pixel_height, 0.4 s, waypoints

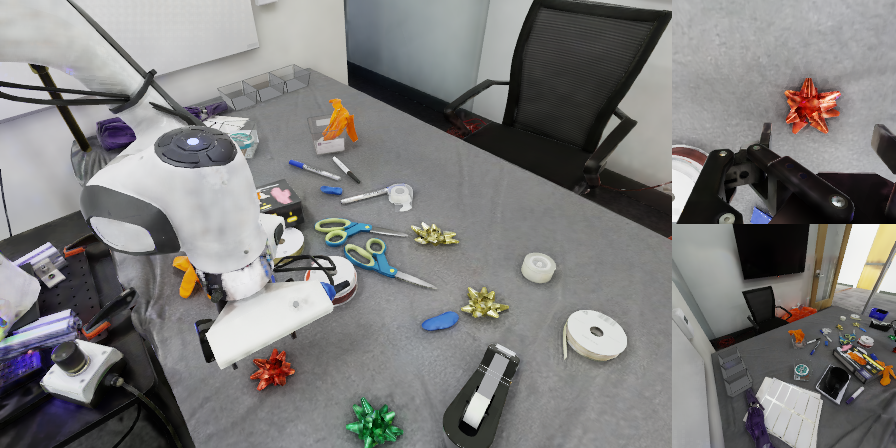R -144 515 310, 0 100 -1, -87 -1 -49, 88. Camera 590, -5 66 75, 100 7 0

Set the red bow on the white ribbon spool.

R267351070501498499501
